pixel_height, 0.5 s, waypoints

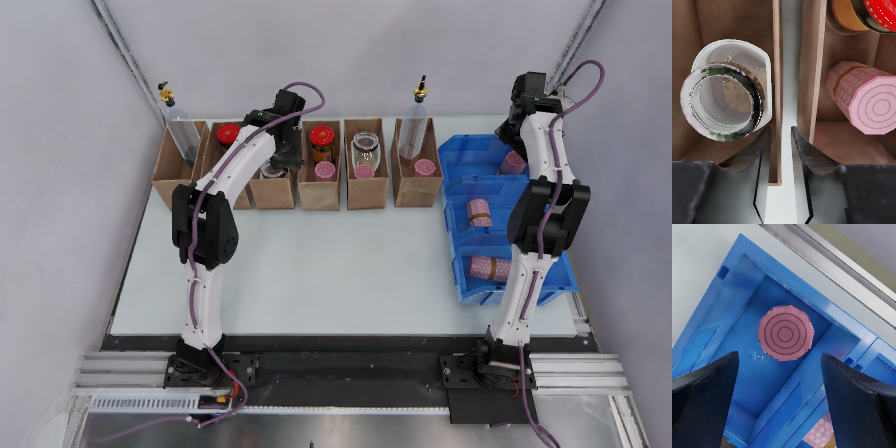R 453 798 687, 49 78 40, 57 6 -82, 69. L -133 814 652, 0 87 49, 100 0 0, 17. Camera 951, -2 86 51, 100 2 0

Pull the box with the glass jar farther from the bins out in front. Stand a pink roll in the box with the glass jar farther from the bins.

R516160098490492502501 L291171120498499501494
